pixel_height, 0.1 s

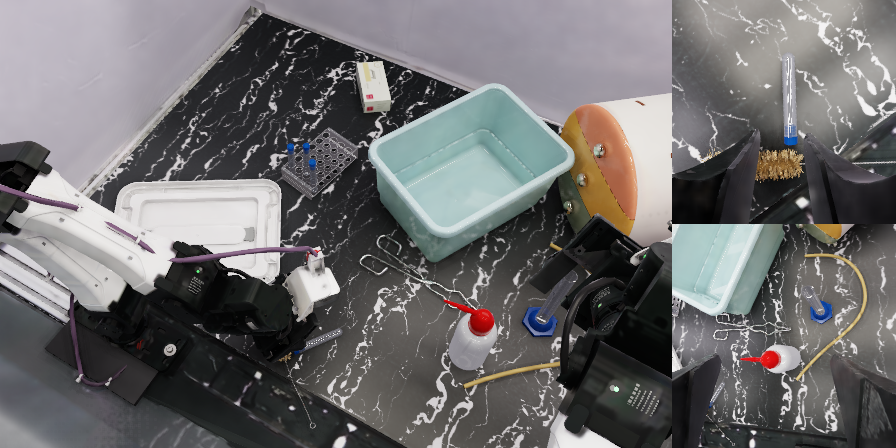R 286 645 329, 28 53 80, 81 31 -49, 89. L -58 920 386, 65 72 25, 38 -2 -92, 35. Camera 975, 0 85 53, 100 0 0

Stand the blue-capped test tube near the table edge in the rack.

R591283330500500500500 L301331063502494499499
